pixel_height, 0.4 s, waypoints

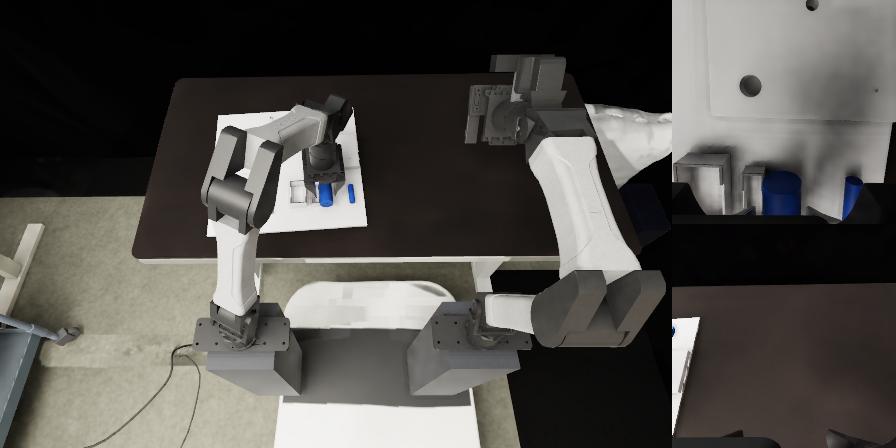R 287 612 528, -1 64 77, 100 1 0, 72. L -40 816 526, -2 99 17, 100 0 10, 44. Camera 848, -2 88 47, 100 2 0

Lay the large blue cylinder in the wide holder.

R486134236500500500501 L325193033500501500456
